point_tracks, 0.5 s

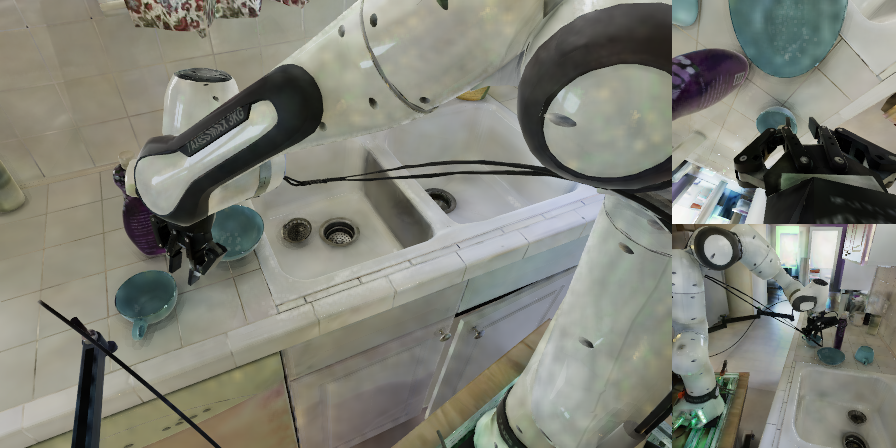R -256 80 726, -27 77 58, 85 48 -23, 37. Camera 659, 0 -70 -71
0: (190.4, 216.3, 0.657)
1: (172.3, 262.8, 0.733)
2: (198.0, 279.8, 0.720)

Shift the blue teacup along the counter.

0: (173.4, 221.7, 0.627)
1: (156.8, 269.1, 0.705)
2: (184.6, 285.7, 0.694)
